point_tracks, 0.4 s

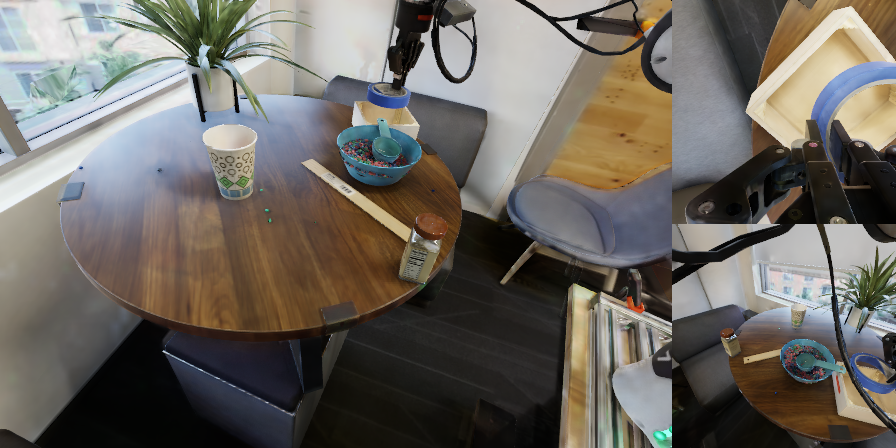R 149 -332 794, -10 74 67, -60 49 -64, 13. Camera 400, 10 -74 -67
0: (411.9, 25.7, 0.714)
1: (402.2, 81.7, 0.805)
2: (395.6, 84.7, 0.784)

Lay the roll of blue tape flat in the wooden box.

0: (411.0, 28.5, 0.729)
1: (400.9, 83.6, 0.816)
2: (396.9, 85.6, 0.803)
